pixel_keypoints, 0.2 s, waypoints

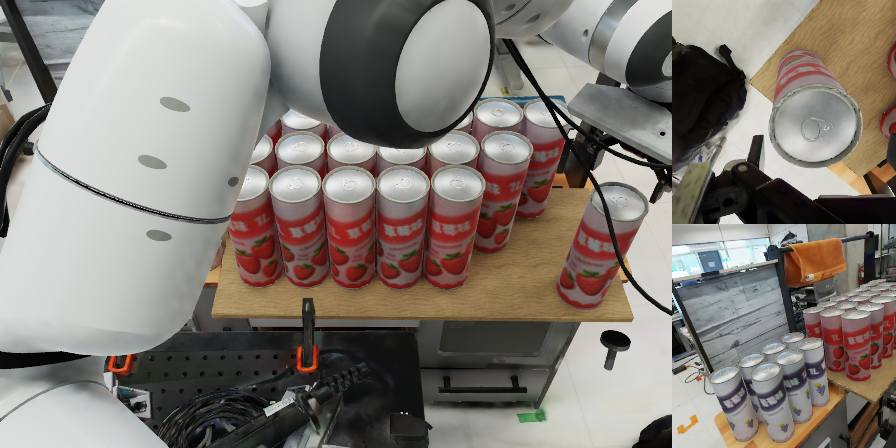R 399 -56 832, 8 66 75, -65 -53 54, 88. Camera 908, -4 -66 -75

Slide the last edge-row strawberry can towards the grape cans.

R812362529820491527748431524
